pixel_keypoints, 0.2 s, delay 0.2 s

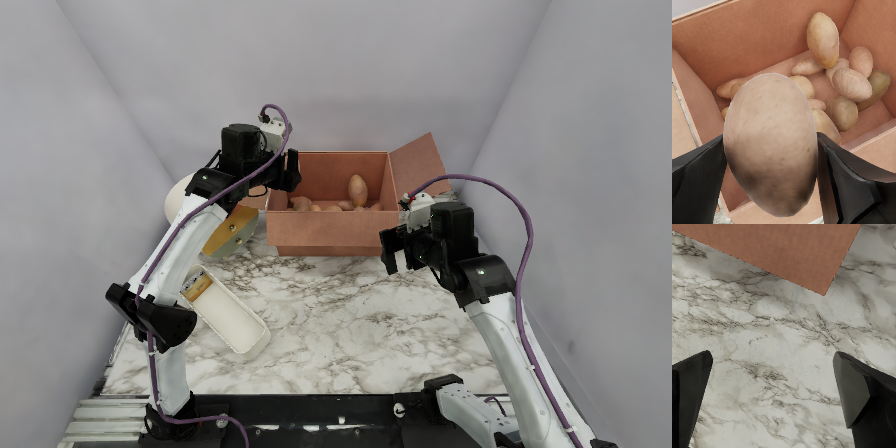R 156 60 664, -32 -21 92, 92 -31 25, 92. L -128 -134 735, 40 -39 83, 90 33 -28, 62. Camera 851, 0 -62 -78

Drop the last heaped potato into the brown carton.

R597564500544551499586525501 L437448608467429599455423581
